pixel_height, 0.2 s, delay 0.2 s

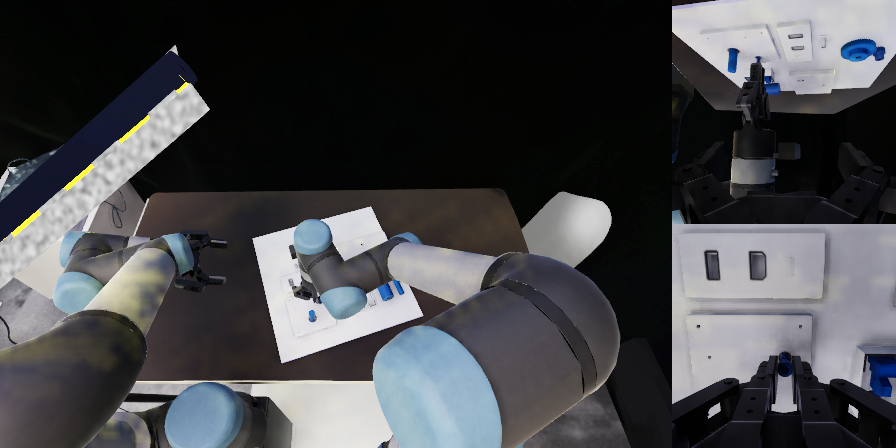R -53 882 388, 0 100 0, 95 0 31, 11. L -267 734 409, 90 42 13, -15 0 99, 85. Camera 934, -1 82 57, 100 1 0

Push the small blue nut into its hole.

R320297048500500500489 L224262201500500500501
